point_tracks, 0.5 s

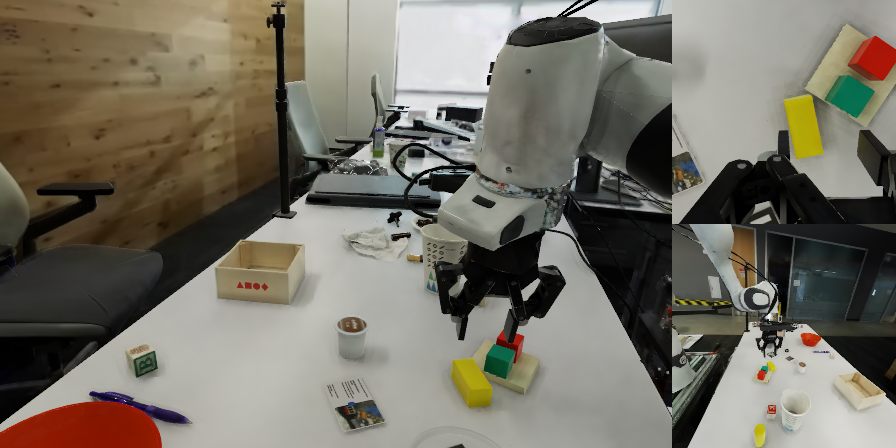R 182 130 553, 1 85 53, 100 4 -7, 54. Camera 400, 1 -94 -34
0: (503.5, 250.3, 0.490)
1: (454.0, 329.2, 0.556)
2: (515.8, 332.3, 0.551)

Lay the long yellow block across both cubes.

0: (500.8, 274.6, 0.487)
1: (447.7, 349.4, 0.553)
2: (505.2, 345.9, 0.561)
